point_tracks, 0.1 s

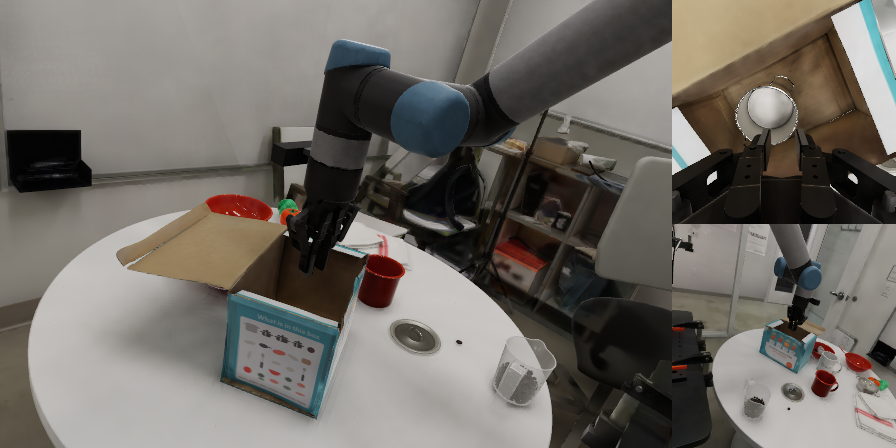R -31 53 669, -21 89 40, 63 -19 75, 24. Camera 506, 22 -89 -40
0: (331.3, 184.2, 0.621)
1: (304.6, 263.3, 0.653)
2: (324.3, 256.0, 0.686)

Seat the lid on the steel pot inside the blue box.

0: (341.5, 167.3, 0.616)
1: (313.1, 247.3, 0.649)
2: (333.1, 241.0, 0.681)
